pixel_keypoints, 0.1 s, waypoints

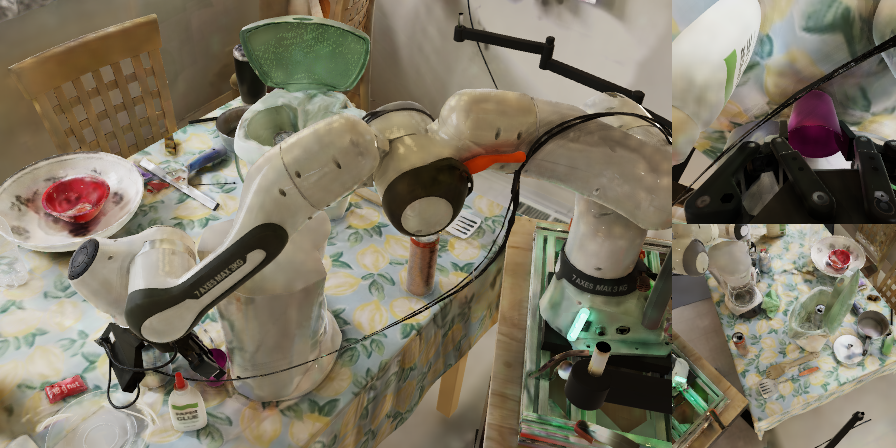R -219 249 1248, 43 58 69, -51 -47 72, 49. Camera 1058, 0 -75 -66

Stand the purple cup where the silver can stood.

R338660500381715511375701488
